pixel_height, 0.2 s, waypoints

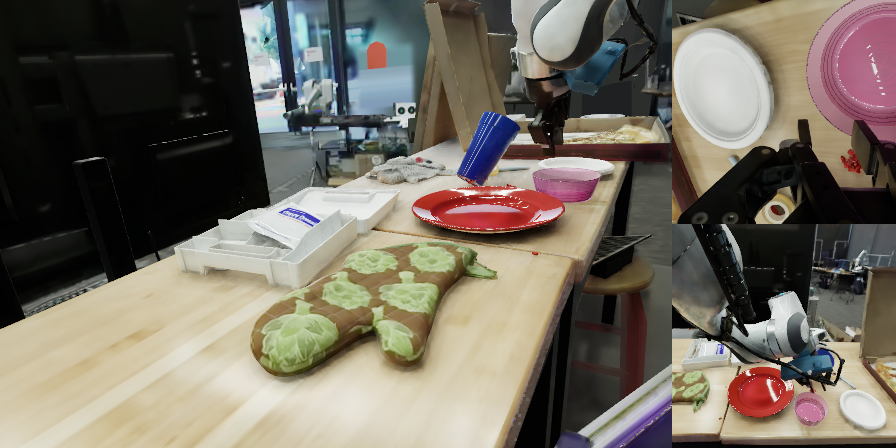R 422 171 866, 29 91 30, -67 41 -61, 36. Camera 270, -3 32 95, 100 9 0

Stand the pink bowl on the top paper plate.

R556147104491504507499
